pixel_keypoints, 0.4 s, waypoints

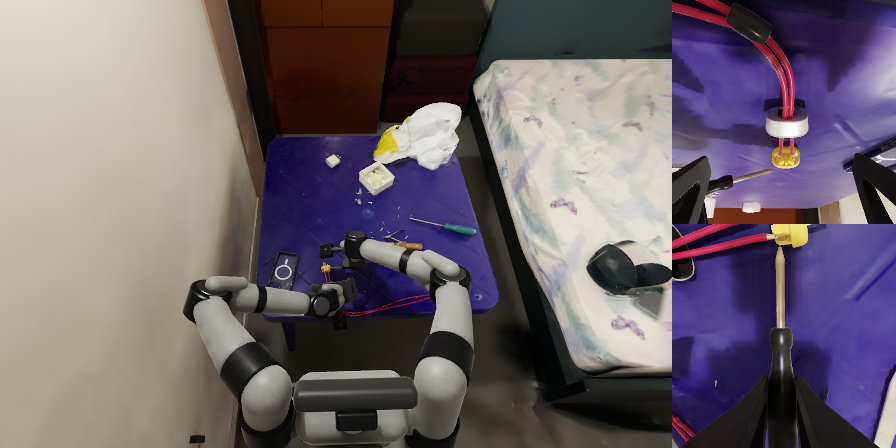R 57 137 1268, 0 54 84, 6 -84 54, 17. L -11 212 1221, -9 5 99, -98 17 -10, 89. Camera 1211, 1 -53 -85

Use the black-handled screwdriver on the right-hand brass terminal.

R519537508516567511516559504 L500606500
